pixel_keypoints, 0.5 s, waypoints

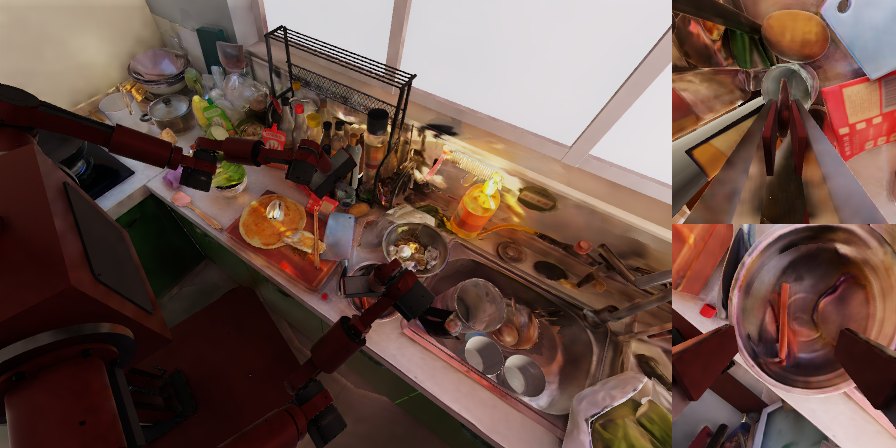R 91 190 855, -3 35 94, 100 -6 6, 79. L 19 -129 1046, 30 23 92, -73 68 6, 10. Camera 910, 0 -56 -83

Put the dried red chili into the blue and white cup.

R539591500516603500549599500 L494426504503448503508443504
